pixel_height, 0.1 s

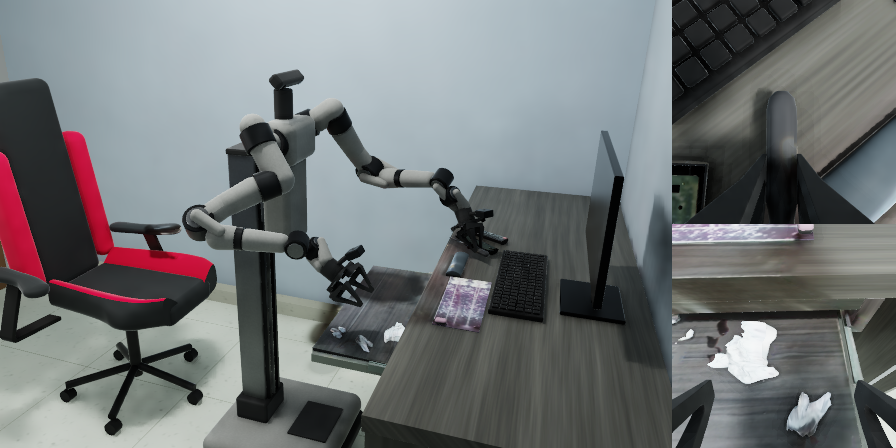R 77 739 1452, 78 54 -32, -38 0 -93, 89. L 456 730 1770, 30 81 -51, -86 -1 -52, 18. Base. Camera 877, 0 34 94, 100 0 0

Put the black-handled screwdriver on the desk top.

R364296138500500500500 L480249143499502500482
